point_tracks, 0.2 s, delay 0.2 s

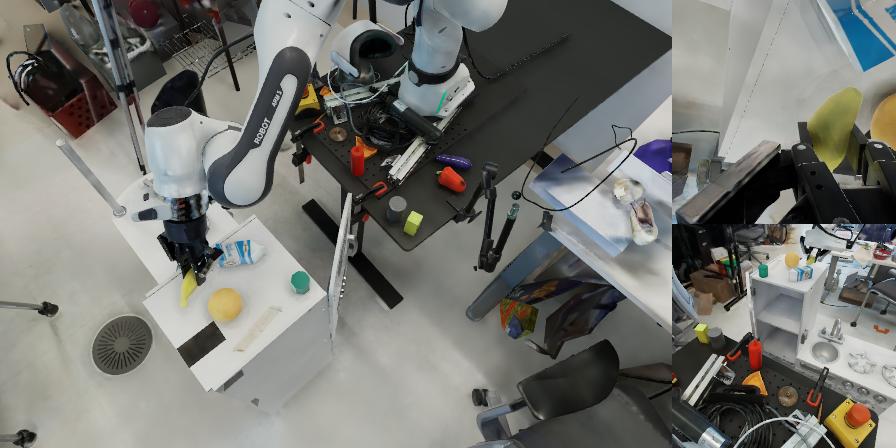R -287 104 874, -8 79 61, 90 31 -29, 29. Camera 1535, 0 -45 -89
0: (186.7, 229.2, 0.801)
1: (185.1, 271.2, 0.881)
2: (204.6, 279.6, 0.867)

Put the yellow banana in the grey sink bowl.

0: (168.3, 177.2, 0.832)
1: (175.7, 220.6, 0.917)
2: (182.9, 224.2, 0.911)
